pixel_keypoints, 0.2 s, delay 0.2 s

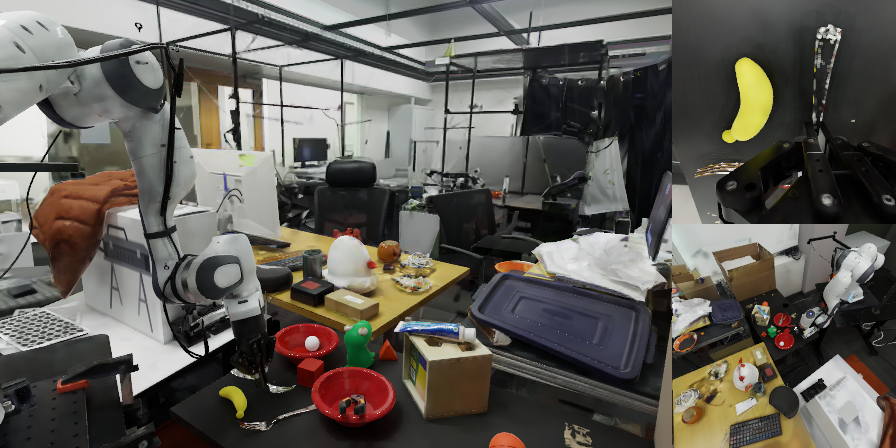R -173 360 895, 19 98 7, 52 -16 84, 8. Camera 573, 0 -98 -21

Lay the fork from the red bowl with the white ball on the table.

R417665509425742516430735508
